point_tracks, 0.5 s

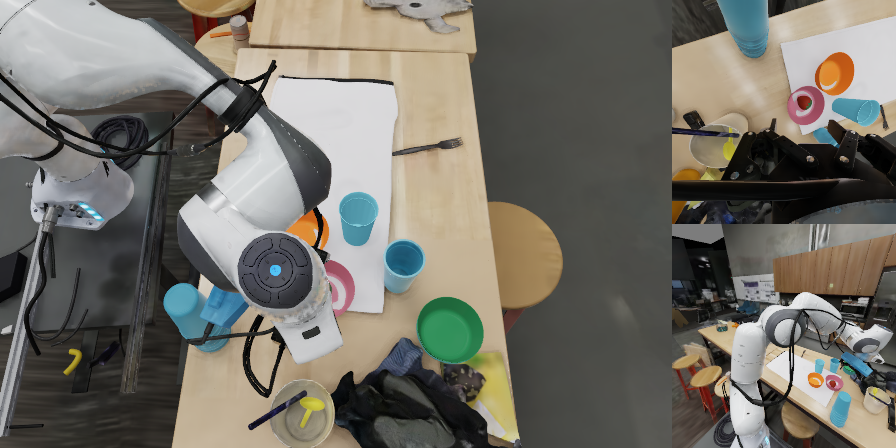R -49 122 760, 1 23 97, 38 -90 21, 88. Camera 902, 0 -45 -89
0: (298.7, 293.4, 0.643)
1: (291.8, 332.4, 0.749)
2: (318.7, 269.1, 0.772)

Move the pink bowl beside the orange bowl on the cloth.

0: (300.3, 294.4, 0.646)
1: (293.0, 333.0, 0.751)
2: (319.6, 270.1, 0.774)
